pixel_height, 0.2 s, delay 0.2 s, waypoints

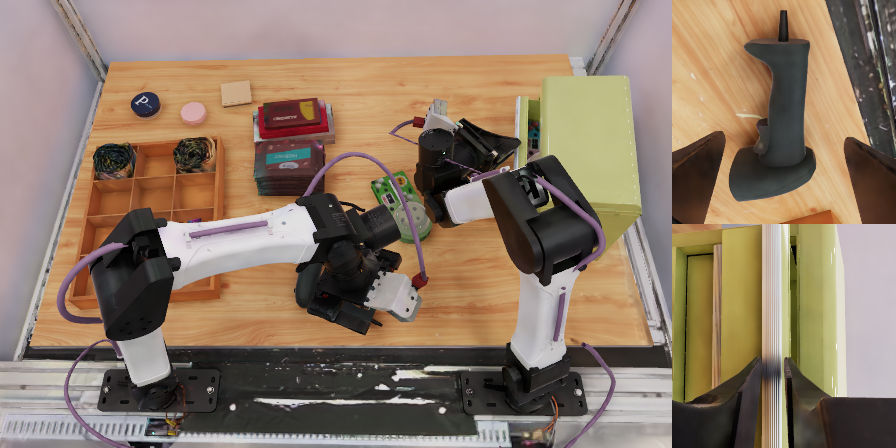R 294 802 604, 73 10 67, 17 -98 -3, 17. L -11 850 329, 23 97 -11, -44 0 -90, 88. Camera 936, -3 88 48, 100 3 0

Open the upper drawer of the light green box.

R505144133500497502487 L345295087500500500500
